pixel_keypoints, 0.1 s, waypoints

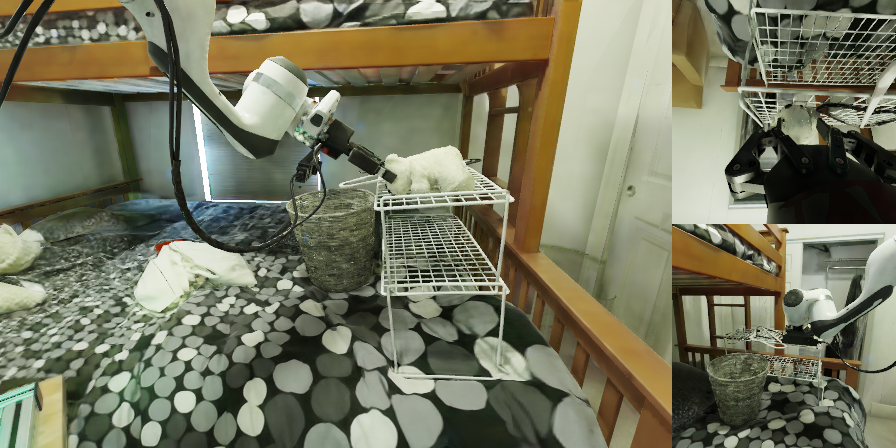R 117 -104 717, 84 53 6, 13 -31 94, 64. Camera 507, -1 -95 -30

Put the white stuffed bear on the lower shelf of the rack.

R509381498555429535555425468
